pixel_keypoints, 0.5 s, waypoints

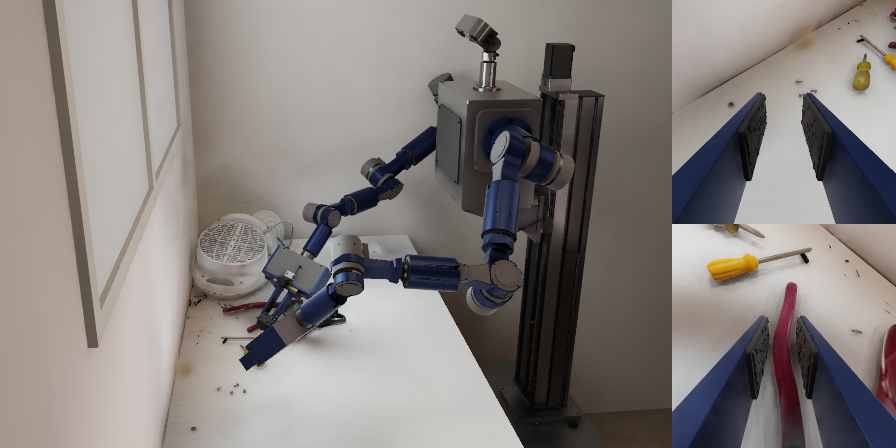R -165 228 1819, -51 80 -31, -83 -36 43, 20. L -160 258 1413, -60 52 61, 55 -29 78, 26. Camera 858, 0 -94 -34

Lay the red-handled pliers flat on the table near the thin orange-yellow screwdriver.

R461568496442633495427621497 L452661502425694500412708503
